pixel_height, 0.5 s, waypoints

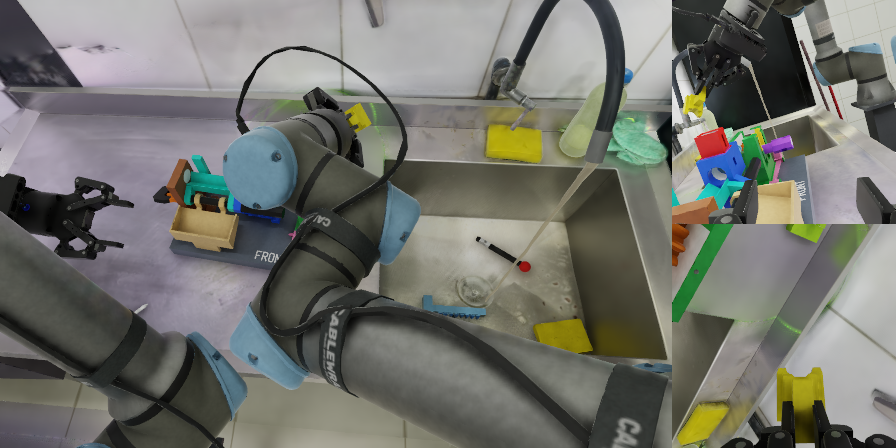R -2 521 466, 26 62 74, -49 -58 66, 15. L -387 617 345, 99 2 -16, -16 27 -95, 67. Camera 1020, -4 88 48, 100 4 0

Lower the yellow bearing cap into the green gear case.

R320187450495446438485 L123224403500500500499
